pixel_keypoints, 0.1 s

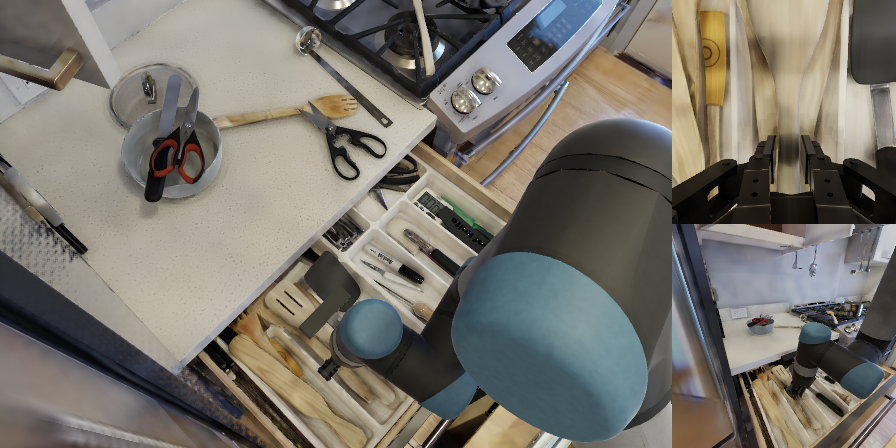R 13 230 952, -12 34 93, 68 -66 32, 19. Camera 865, 0 -45 -89

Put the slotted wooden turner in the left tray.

R518680505497708503516676507
